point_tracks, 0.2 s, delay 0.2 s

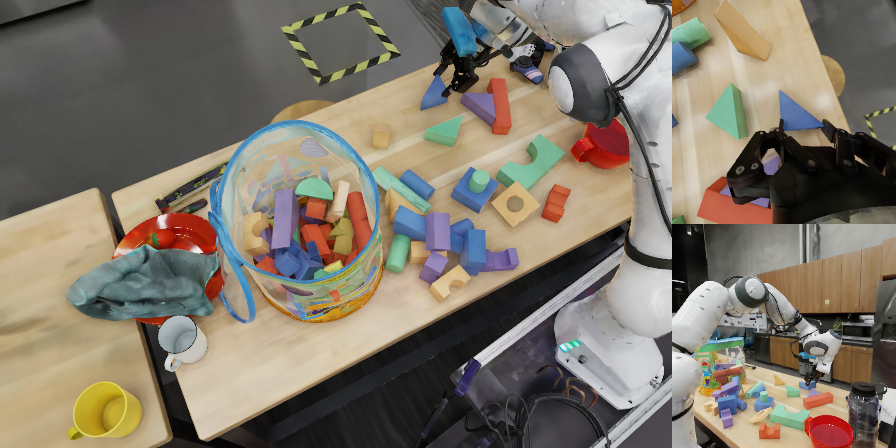R 265 -353 1289, -47 48 74, -19 -87 45, 68. Camera 1030, 0 -45 -89
0: (472.8, 49.4, 1.201)
1: (446.0, 97.6, 1.269)
2: (436.1, 71.6, 1.309)

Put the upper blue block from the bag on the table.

0: (467.6, 47.0, 1.203)
1: (440.7, 95.0, 1.271)
2: (430.6, 69.2, 1.310)
